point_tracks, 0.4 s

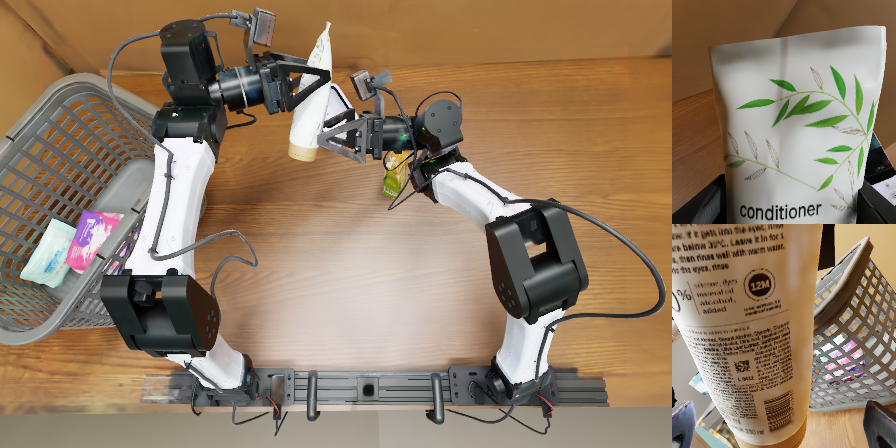R -23 -145 687, -99 6 -11, -12 -38 92, 85. L -30 -230 637, 94 -28 18, 31 53 -79, 54. Camera 899, -4 -33 -94
0: (394.0, 132.7, 0.700)
1: (325.2, 141.7, 0.639)
2: (319.3, 129.4, 0.735)
10: (238.0, 90.0, 0.615)
11: (323.3, 78.6, 0.608)
12: (309.7, 66.3, 0.666)

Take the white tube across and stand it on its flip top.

0: (386.7, 130.3, 0.687)
1: (315.8, 139.0, 0.625)
2: (310.8, 124.1, 0.720)
10: (238.1, 90.1, 0.615)
11: (322.8, 78.1, 0.610)
12: (310.1, 66.7, 0.664)
